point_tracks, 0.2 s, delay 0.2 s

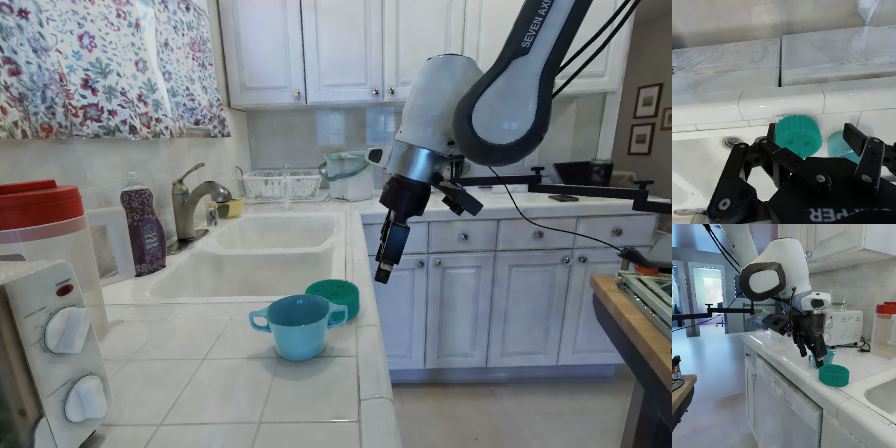R 77 83 569, -26 93 28, -13 25 -96, 87. Camera 305, -4 -97 -25
0: (402.0, 206.5, 0.536)
1: (380.5, 260.6, 0.621)
2: (380.4, 284.9, 0.518)

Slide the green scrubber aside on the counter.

0: (399.5, 204.7, 0.538)
1: (377.2, 258.6, 0.623)
2: (377.2, 282.6, 0.520)
